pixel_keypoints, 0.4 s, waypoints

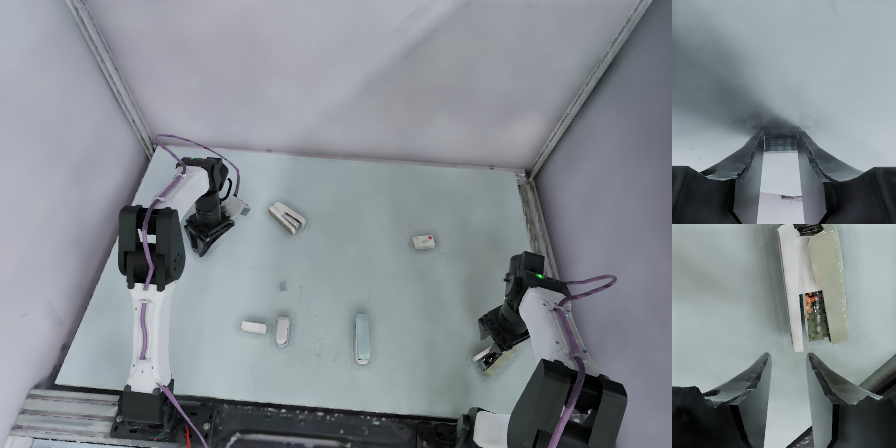R 337 254 880, 18 53 83, 41 73 -55, 27. L -351 62 1053, -15 65 74, 75 56 -34, 23. Camera 938, 2 -54 -84

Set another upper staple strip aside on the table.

R663645492648657495663689491 L361491504369540507364533500
